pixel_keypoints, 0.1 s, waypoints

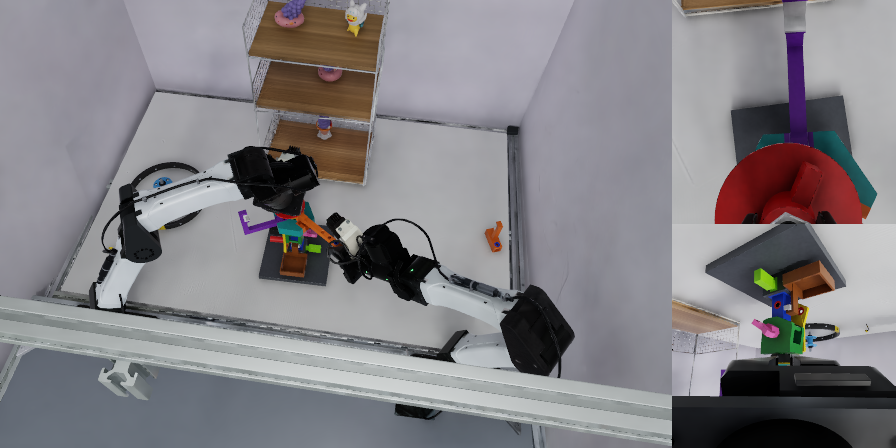R -2 56 1189, -66 -19 72, -65 63 -42, 11. L -107 -52 1181, 11 6 99, 96 23 -12, 26. Camera 1202, 1 -54 -84

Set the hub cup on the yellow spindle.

R537556499501533498496542502 L443461502460472503451469500
